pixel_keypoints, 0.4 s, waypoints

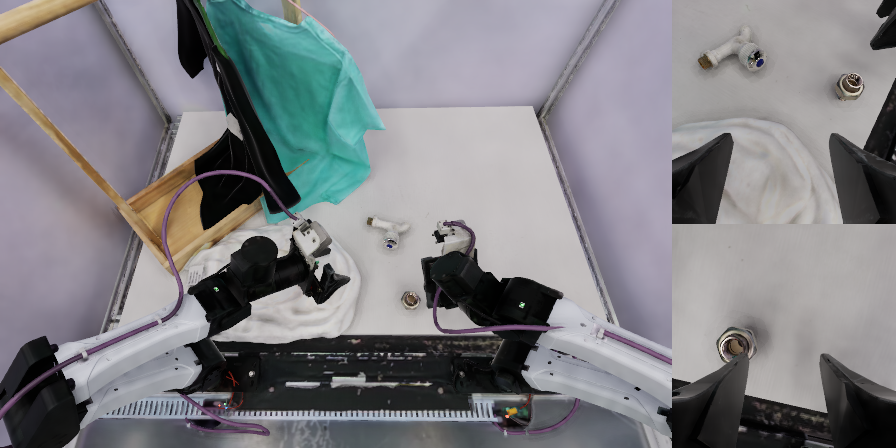R 215 121 774, -13 -24 96, 98 -20 8, 55. L -2 80 752, 84 -26 48, 51 69 -51, 72. Camera 856, -3 -49 -87

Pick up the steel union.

R624647518576621507603599516 L438579504505593469493529463
